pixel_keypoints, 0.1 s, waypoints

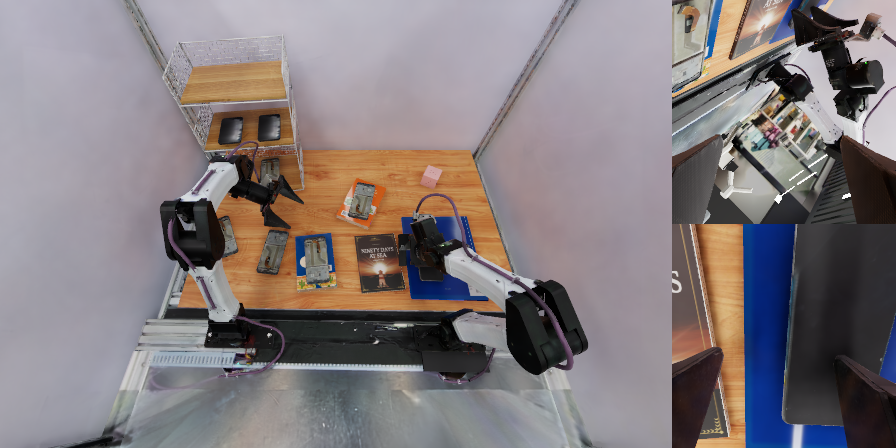R 272 116 888, 6 1 100, 100 -2 -6, 83. L -131 -33 807, 84 34 42, 50 -78 -37, 84. Camera 864, -1 -51 -86

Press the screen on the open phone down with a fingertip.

R593549476565543480599542479 L419461499466461497450505502
